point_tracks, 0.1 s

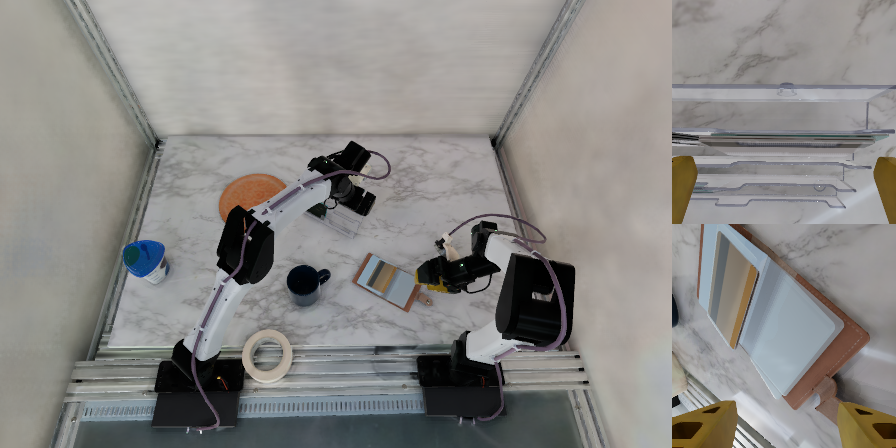R 227 153 982, -67 37 64, 74 35 58, 50. L 39 -71 1062, 20 14 97, 86 45 -24, 90. Camera 970, 2 -51 -86
0: (465.5, 269.6, 0.905)
1: (415.7, 279.6, 0.962)
2: (432.1, 286.5, 1.002)
10: (341.8, 188.8, 0.945)
11: (367.1, 207.3, 1.048)
12: (333.0, 190.1, 1.075)

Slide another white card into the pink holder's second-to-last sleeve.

0: (465.5, 269.6, 0.905)
1: (415.6, 279.6, 0.962)
2: (432.0, 286.5, 1.002)
10: (341.9, 188.2, 0.947)
11: (367.6, 206.7, 1.050)
12: (333.5, 189.9, 1.077)
